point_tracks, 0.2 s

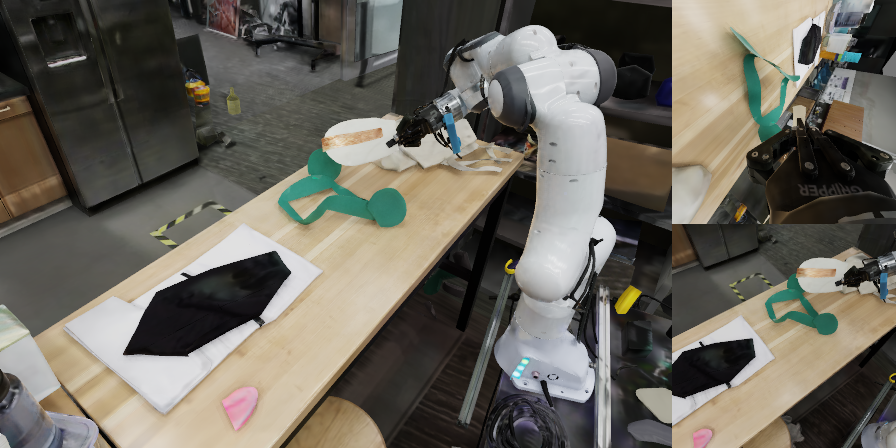R 163 -235 1299, -85 52 9, -37 -48 -80, 3. Camera 838, 1 -78 -63
0: (426.5, 122.4, 1.288)
1: (392.2, 146.8, 1.308)
2: (390.1, 141.8, 1.289)

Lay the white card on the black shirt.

0: (418.8, 128.2, 1.253)
1: (383.4, 152.5, 1.269)
2: (381.5, 148.2, 1.253)
